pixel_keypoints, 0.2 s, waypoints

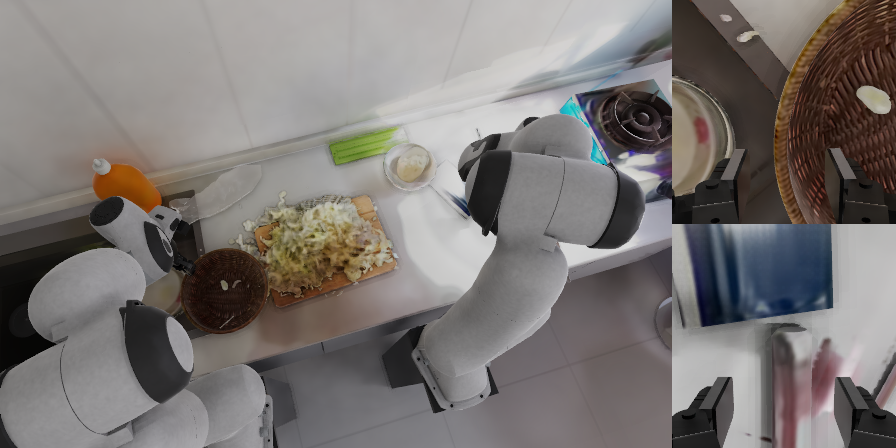R 452 -66 1213, 5 43 90, 81 -55 22, 50. L -395 111 1102, 11 42 90, 91 33 -27, 38. Camera 1372, 0 -38 -93

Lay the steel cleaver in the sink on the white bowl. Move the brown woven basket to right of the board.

R672433500648477499668455501 L325538500356569501340559499
